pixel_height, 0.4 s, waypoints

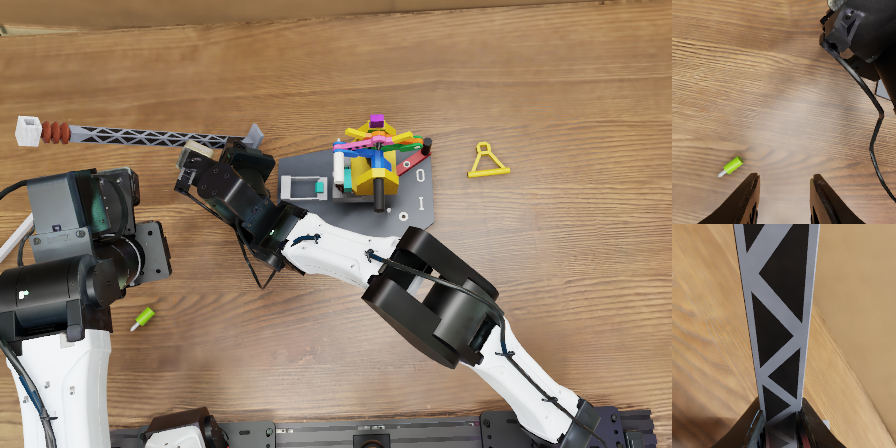R -197 805 411, -32 37 87, 49 -72 49, 16. L -266 663 203, -8 89 45, 98 0 18, 27. Camera 900, -3 94 33, 100 4 0

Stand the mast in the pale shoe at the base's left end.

R260153093499541529484 L143245237500500500499
